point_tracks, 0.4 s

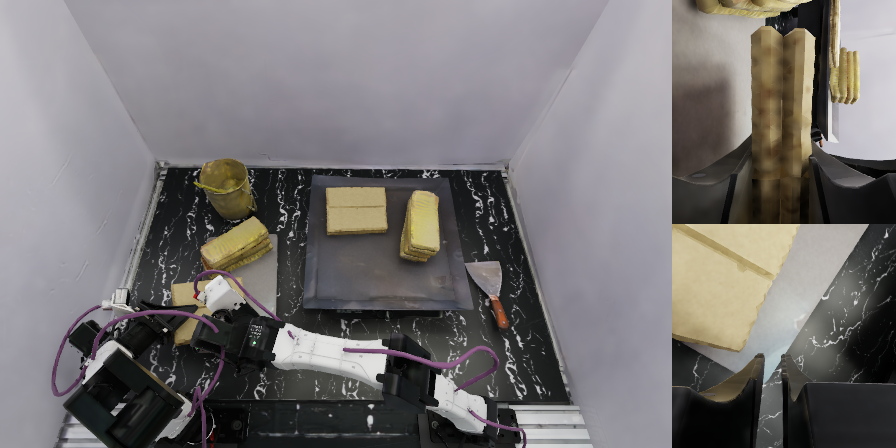R -193 214 882, -28 -22 93, 77 -64 8, 13. L -343 201 905, 49 -60 64, 32 -56 -77, 28. Camera 985, 3 -53 -85
0: (255.6, 345.4, 0.770)
1: (245.3, 323.2, 0.881)
2: (256.7, 313.6, 0.883)
10: (147.7, 351.9, 0.829)
11: (189.1, 306.3, 0.887)
12: (188.6, 314.3, 0.924)

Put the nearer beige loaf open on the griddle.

0: (259.9, 339.2, 0.731)
1: (248.3, 314.4, 0.842)
2: (263.2, 303.5, 0.844)
10: (144.0, 345.5, 0.810)
11: (186.0, 299.1, 0.867)
12: (186.6, 307.4, 0.902)
